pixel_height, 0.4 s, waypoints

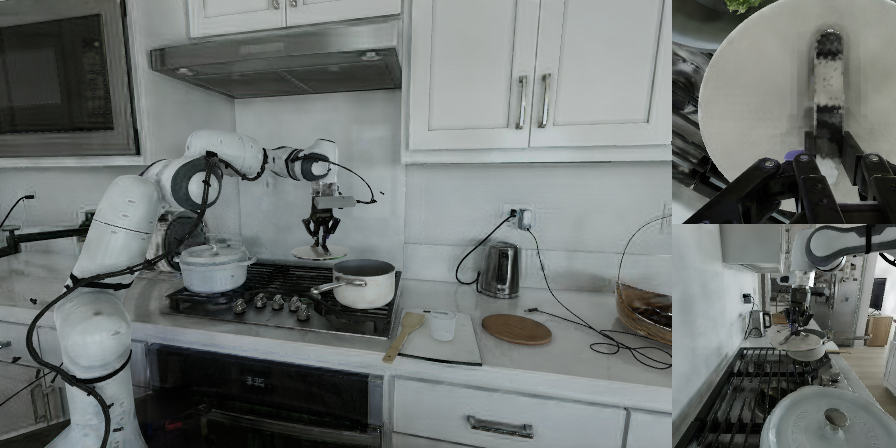R -56 261 1181, -6 99 10, -90 -1 -44, 20. Camera 476, 0 16 99, 100 1 0

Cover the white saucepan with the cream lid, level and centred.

R350247217502536500485
